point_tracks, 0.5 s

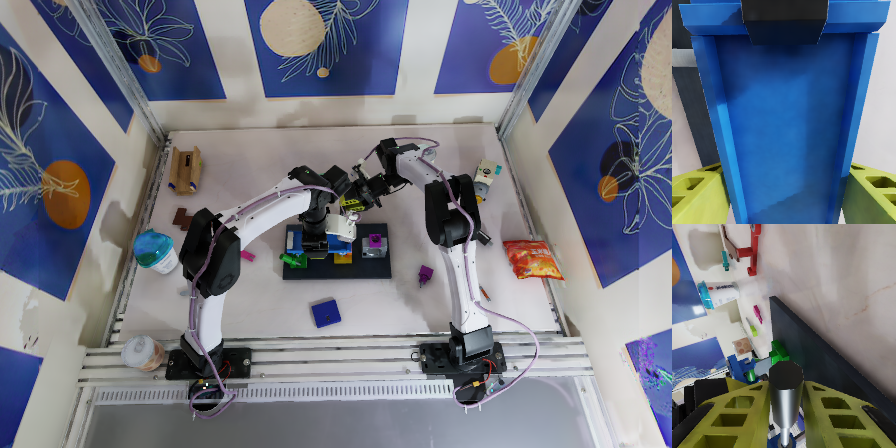R 24 -54 1043, -84 46 29, 50 45 74, 17. L -47 47 967, 3 52 85, 0 85 -52, 60. Camera 949, -2 -51 -86
0: (381.5, 184.2, 1.008)
1: (341.1, 201.7, 1.029)
2: (347.4, 208.1, 1.056)
10: (314.4, 217.6, 0.865)
11: (317.7, 255.8, 0.946)
12: (318.4, 228.9, 0.988)

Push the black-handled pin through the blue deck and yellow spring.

0: (379.3, 182.3, 1.007)
1: (341.1, 202.7, 1.035)
2: (344.7, 206.0, 1.050)
10: (314.0, 217.8, 0.865)
11: (317.2, 248.9, 0.958)
12: (317.6, 235.6, 0.978)
